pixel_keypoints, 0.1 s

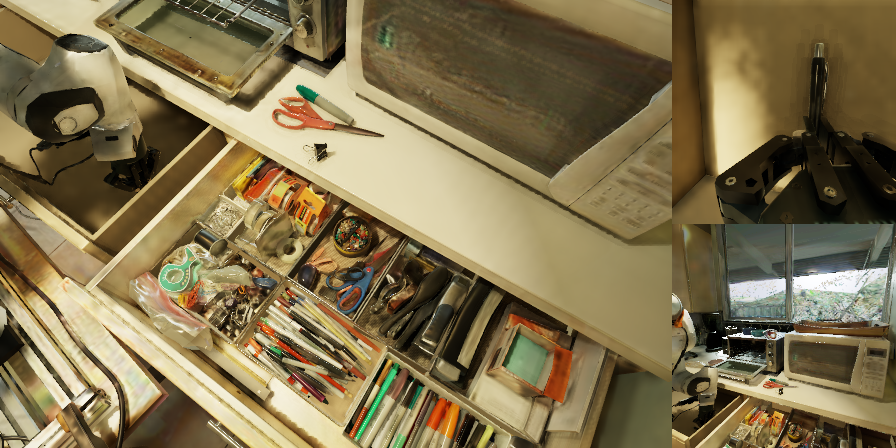R -445 -79 838, -15 59 79, 46 -67 58, 12. Camera 757, 0 -45 -89

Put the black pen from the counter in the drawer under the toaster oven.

R293391501306453507313445499
